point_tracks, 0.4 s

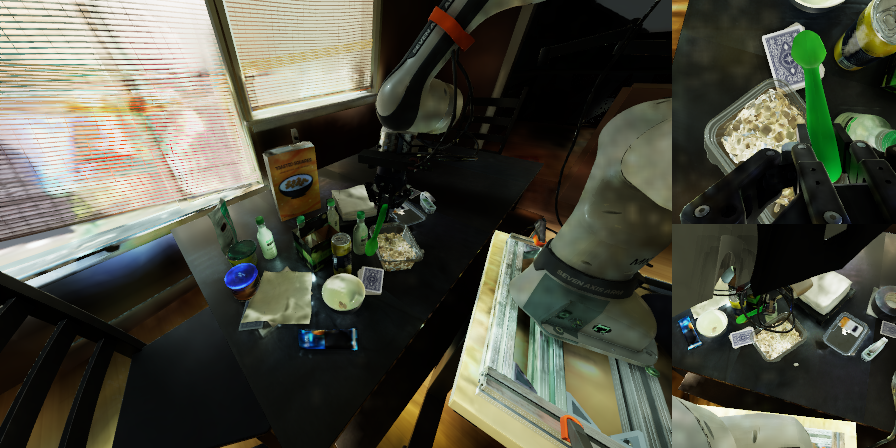R 136 -26 624, -9 92 38, -87 -26 43, 22. Camera 551, -5 -79 -61
0: (390.8, 172.8, 0.579)
1: (390.2, 216.6, 0.616)
2: (376.3, 213.1, 0.633)

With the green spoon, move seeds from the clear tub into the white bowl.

0: (390.5, 170.1, 0.649)
1: (389.9, 209.9, 0.674)
2: (383.3, 209.3, 0.680)
